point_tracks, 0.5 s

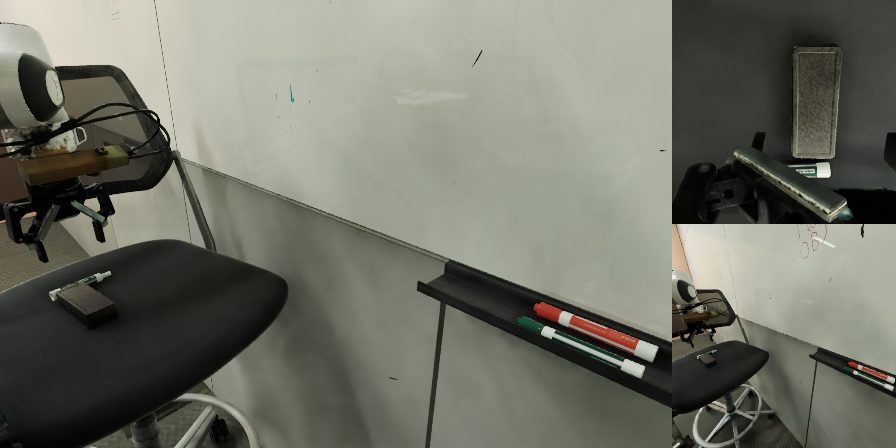R -447 47 708, 3 92 39, -60 33 -73, 84. Camera 305, 0 -93 -38
0: (53.7, 184.0, 0.661)
1: (105.0, 240.4, 0.746)
2: (40.1, 263.3, 0.670)

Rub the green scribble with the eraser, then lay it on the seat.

0: (55.3, 186.6, 0.660)
1: (104.3, 243.8, 0.745)
2: (38.9, 266.0, 0.666)
